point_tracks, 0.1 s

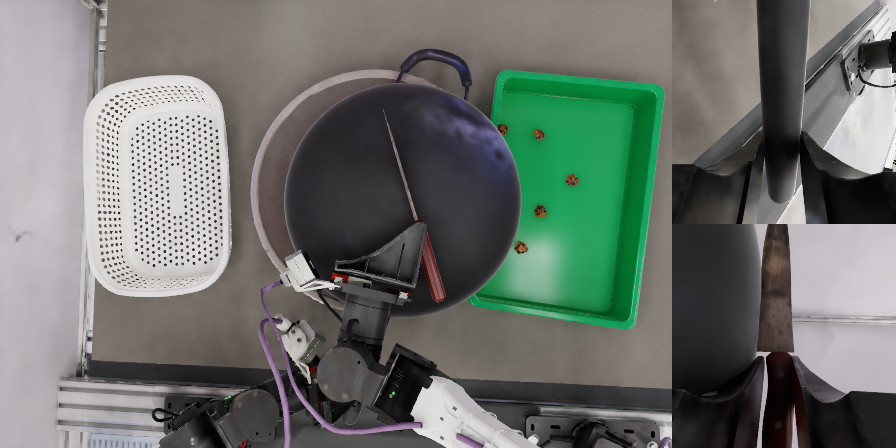R 96 10 624, 22 -97 6, -11 -9 -99, 23. L 30 244 764, 88 -27 39, 46 36 -81, 28. Camera 857, -12 -4 -99
0: (392.4, 327.0, 0.617)
1: (411.8, 233.6, 0.646)
2: (413.3, 231.1, 0.603)
10: (283.4, 415.9, 0.718)
11: (363.5, 392.8, 0.745)
12: (348.0, 373.6, 0.784)

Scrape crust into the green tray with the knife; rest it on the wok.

0: (410.5, 319.5, 0.621)
1: (429.5, 227.7, 0.646)
2: (431.8, 225.5, 0.627)
10: (283.4, 415.9, 0.718)
11: (358.8, 387.1, 0.756)
12: (352.4, 379.0, 0.773)
